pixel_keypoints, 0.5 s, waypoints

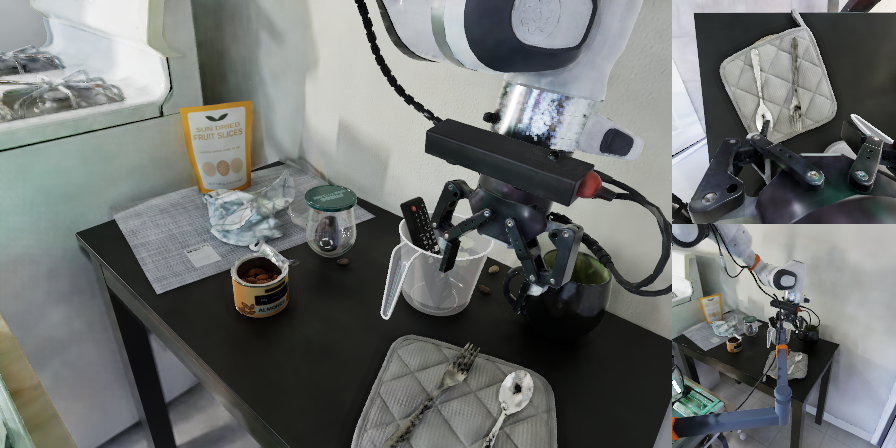R 159 73 504, -18 91 38, -70 -39 60, 88. Camera 474, 3 -85 -52

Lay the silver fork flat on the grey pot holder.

R675444497684630501602564495
